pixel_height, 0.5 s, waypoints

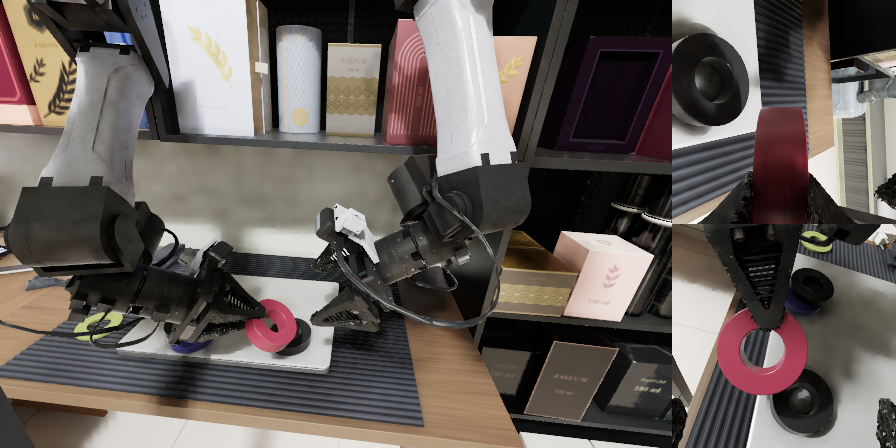R -13 233 331, -84 53 8, -5 -23 97, 94. L -105 275 324, 80 51 33, 57 -81 -12, 22. Camera 398, 1 38 93, 100 -4 0

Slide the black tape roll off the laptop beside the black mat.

R320296160496499501500 L257313131499502494489
